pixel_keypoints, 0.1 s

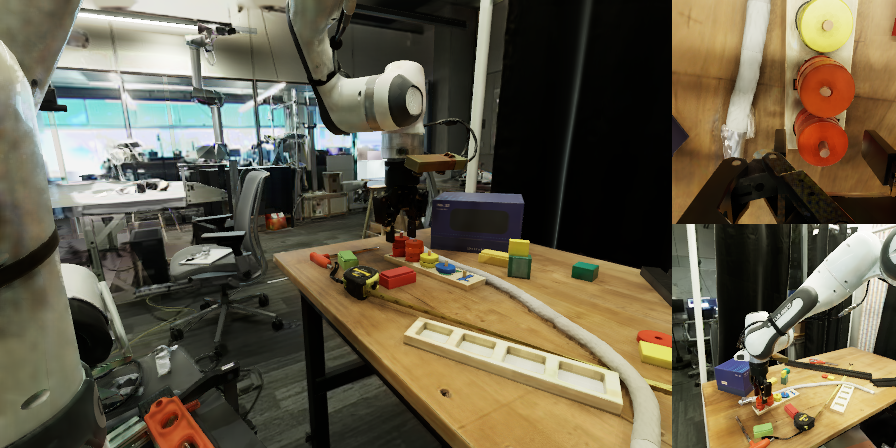R 142 27 724, 4 97 22, -83 15 -53, 56. Camera 246, -3 -98 -22

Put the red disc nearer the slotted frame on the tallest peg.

R565432497578510499550519494
